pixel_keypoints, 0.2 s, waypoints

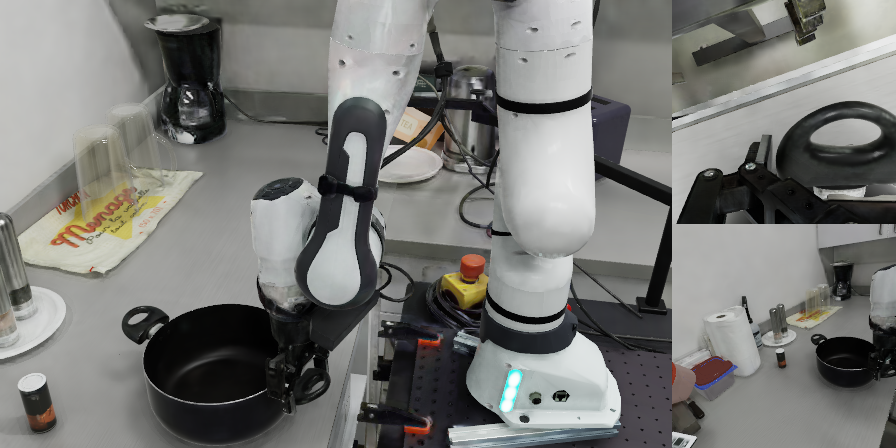R -45 260 1072, 10 91 41, -51 40 -76, 88. Camera 834, 0 -87 -50

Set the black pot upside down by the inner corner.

R455658508484729505448789508
